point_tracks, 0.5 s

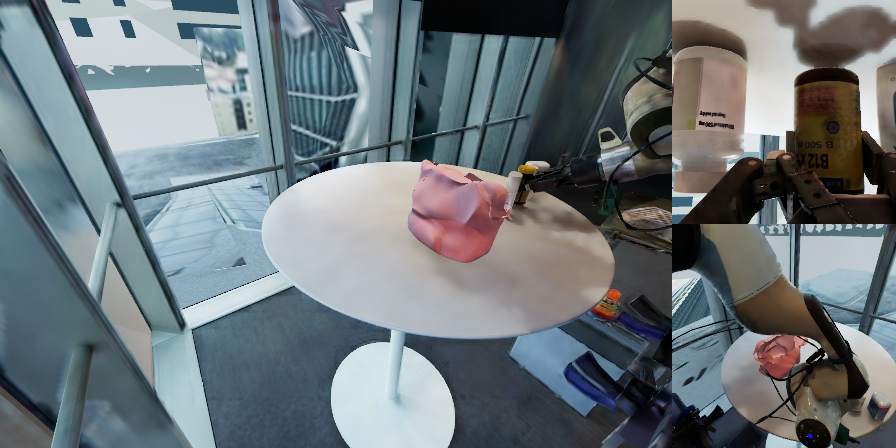R 528 -110 766, -61 15 78, -69 40 -61, 47. Camera 382, -4 -86 -51
0: (577.2, 172.8, 0.673)
1: (525.2, 181.7, 0.787)
2: (518.8, 189.1, 0.746)

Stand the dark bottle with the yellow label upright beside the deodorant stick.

0: (570.3, 180.6, 0.693)
1: (518.7, 190.6, 0.795)
2: (516.1, 193.5, 0.778)
